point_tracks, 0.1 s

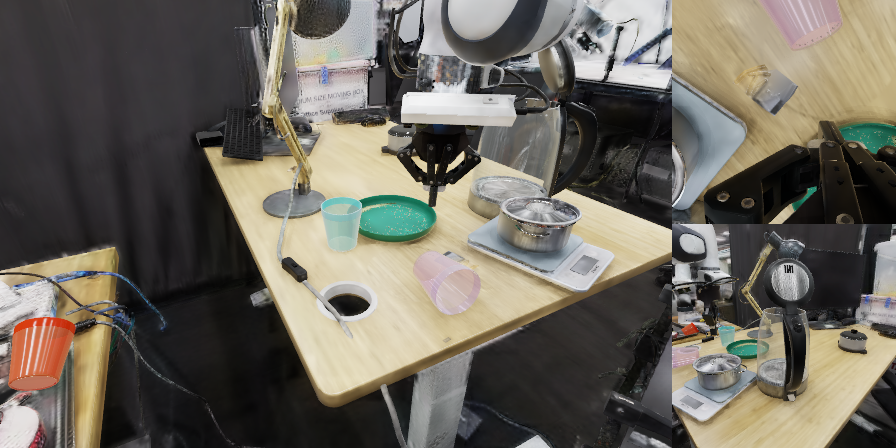R 158 -42 605, 1 87 49, -98 -9 18, 0. Camera 378, -3 -87 -48
0: (441.7, 125.1, 0.546)
1: (438.5, 198.7, 0.603)
2: (426.0, 197.8, 0.607)

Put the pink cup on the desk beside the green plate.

0: (442.9, 126.4, 0.539)
1: (451.9, 200.9, 0.595)
2: (414.2, 198.3, 0.605)
